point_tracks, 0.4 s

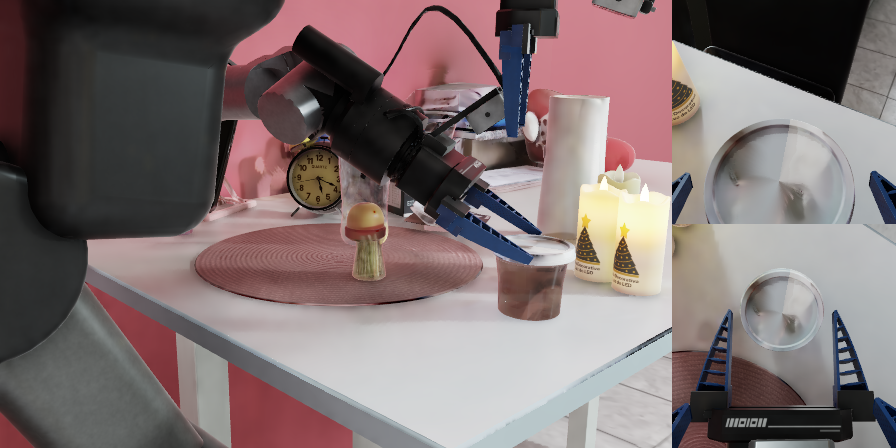R 180 -106 724, -1 97 23, -31 22 -93, 100. L 195 18 748, 81 57 -16, -34 23 -91, 98. Camera 270, 0 -97 -24
0: (523.8, -6.9, 0.696)
1: (520.0, 113.5, 0.780)
2: (510.9, 123.8, 0.668)
10: (428.1, 177.0, 0.767)
11: (517.6, 256.7, 0.694)
12: (529.5, 228.3, 0.802)

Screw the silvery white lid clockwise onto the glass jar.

0: (539.9, 81.8, 0.709)
1: (532.4, 190.3, 0.794)
2: (533.4, 214.4, 0.680)
10: (409.8, 246.8, 0.773)
11: (525.6, 288.5, 0.699)
12: (520.0, 254.2, 0.812)
